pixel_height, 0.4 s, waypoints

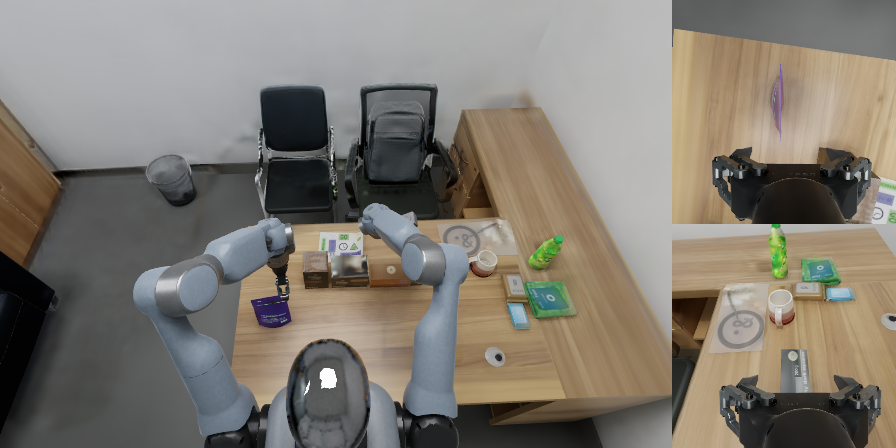R 300 1150 667, 60 80 5, 4 4 -100, 103. L -176 1137 531, 2 100 -4, -18 4 98, 103. Camera 1349, 0 82 57, 100 1 0

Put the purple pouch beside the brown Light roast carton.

R422254199500500500501 L269291228491499515501
